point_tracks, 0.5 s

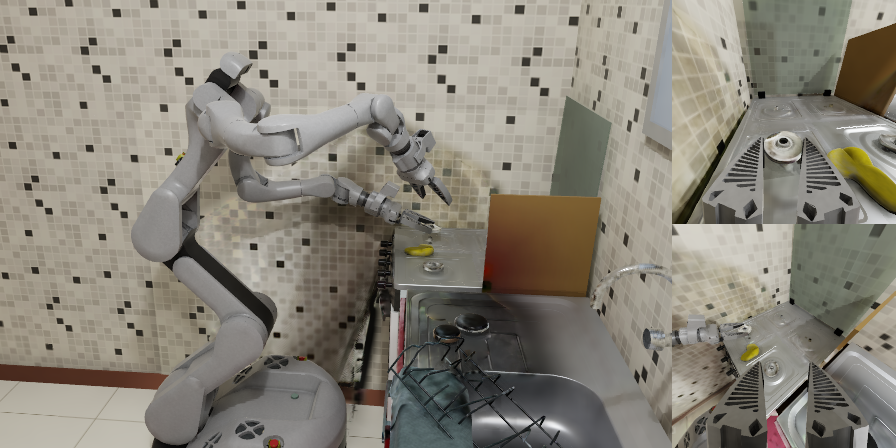R 287 -77 1815, 48 52 70, 71 24 -66, 82. L 331 8 2240, 91 39 -11, -26 34 -91, 67. Base. Camera 825, 0 -94 -34
0: (419.2, 173.2, 1.731)
1: (421.2, 193.5, 1.849)
2: (450.1, 201.1, 1.782)
10: (397.9, 213.1, 2.253)
11: (427.5, 230.5, 2.200)
12: (430.5, 222.1, 2.279)
base: (0.000, 0.000, 0.000)

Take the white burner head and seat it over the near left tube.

0: (419.1, 173.2, 1.731)
1: (421.2, 193.5, 1.849)
2: (450.1, 201.1, 1.781)
10: (397.7, 213.6, 2.252)
11: (427.4, 230.7, 2.201)
12: (430.3, 223.0, 2.274)
